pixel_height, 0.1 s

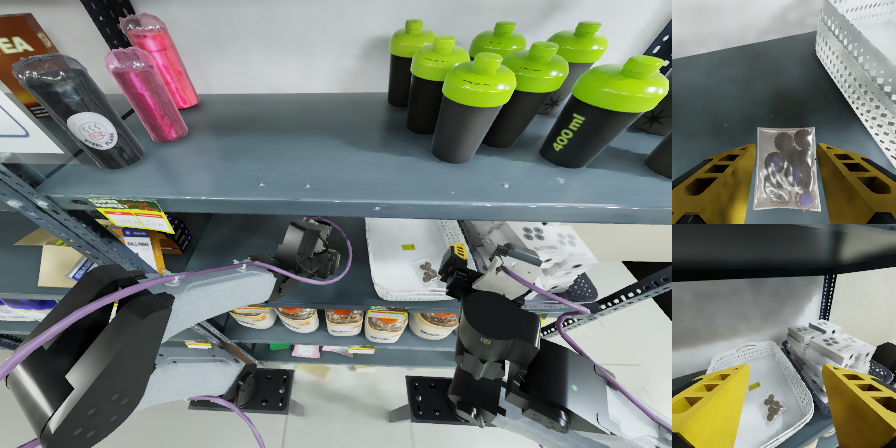R 254 368 233, 41 4 91, 91 6 -41, 69. L -52 555 366, 28 69 67, 93 -4 -35, 57. Camera 625, -2 76 65, 100 2 0

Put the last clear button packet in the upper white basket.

R484257257500500500501 L339228131530502484494
